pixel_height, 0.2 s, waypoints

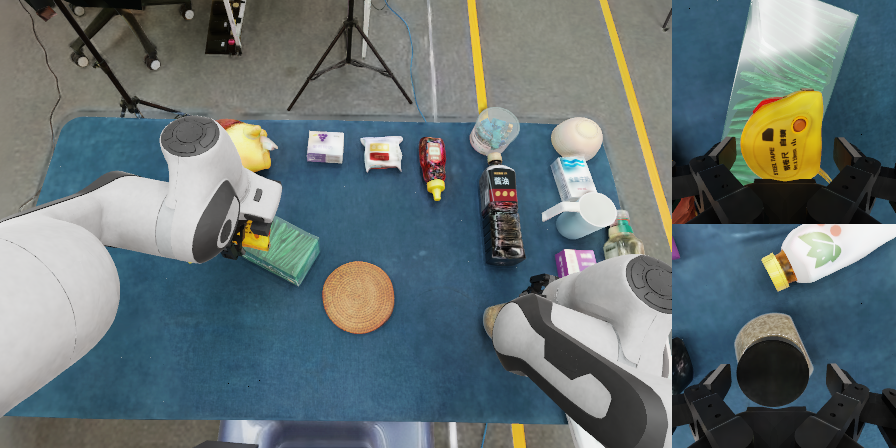R 357 755 94, -1 100 0, -26 0 -96, 85. L -172 732 267, 0 100 -1, -22 -1 -98, 85. Camera 857, 1 93 36, 100 -1 0

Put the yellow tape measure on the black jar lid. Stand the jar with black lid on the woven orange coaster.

R523318100500500499500 L248231114500497500500
